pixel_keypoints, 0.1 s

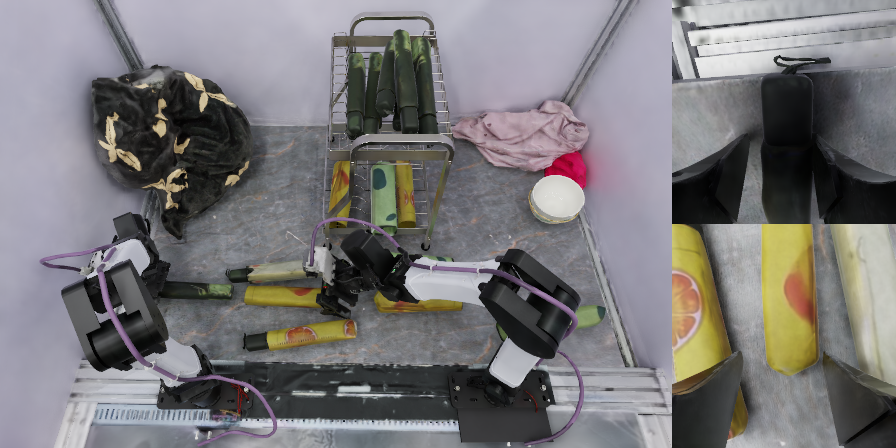R -25 163 960, -78 29 56, 9 -83 55, 65. L -432 162 1015, -41 45 79, 9 -85 52, 49. Camera 962, -2 -51 -86

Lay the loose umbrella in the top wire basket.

R531581480483625475486567477 L323570495326577499318621495
